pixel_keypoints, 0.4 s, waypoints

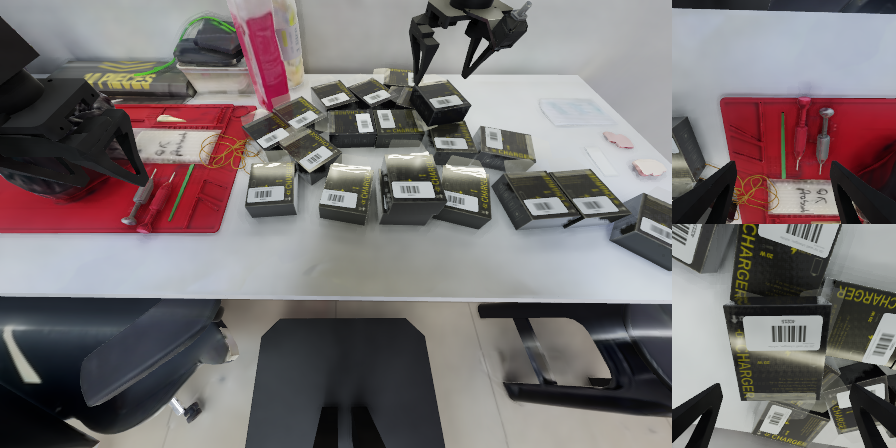R 192 -270 383, 1 49 87, -97 20 -11, 93. L -268 -56 249, 0 48 88, -100 0 -1, 69. Base. Camera 299, 0 -49 -87

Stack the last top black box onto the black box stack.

R644144514632280510578291511 L123249501233429500313429500 B500500500
